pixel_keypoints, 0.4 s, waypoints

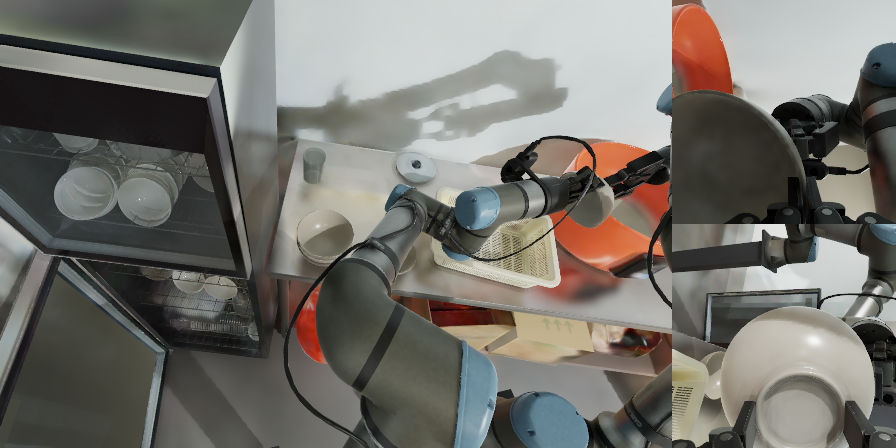R 603 -78 782, -93 37 3, -21 -47 -86, 60. L 543 -82 725, 94 -20 27, 13 -52 -84, 6. Camera 939, 10 -56 -82

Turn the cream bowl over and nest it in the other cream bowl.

R816418499755467514777428483 L713457502760437506752446499
